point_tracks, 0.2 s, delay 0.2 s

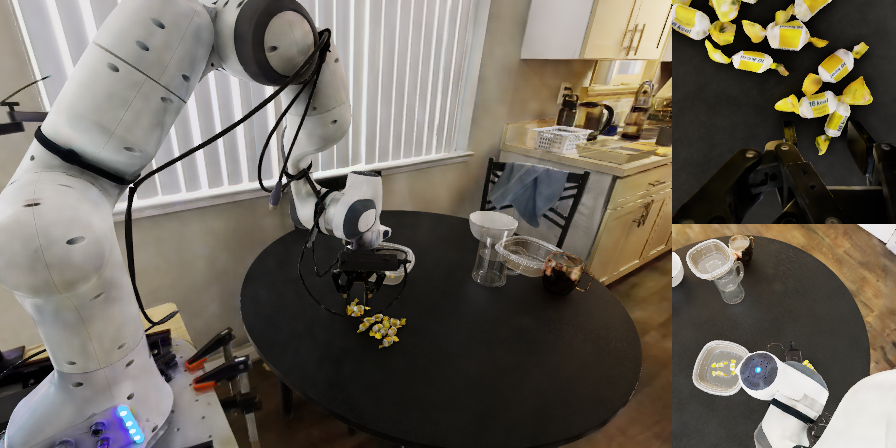R 55 203 938, -3 92 38, -100 -1 -5, 42. Camera 583, 1 -91 -41
0: (359.3, 260.6, 0.892)
1: (368.6, 300.9, 0.940)
2: (345.2, 300.9, 0.937)

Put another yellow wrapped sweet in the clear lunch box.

0: (355.1, 261.9, 0.888)
1: (365.7, 301.8, 0.936)
2: (342.2, 302.3, 0.934)
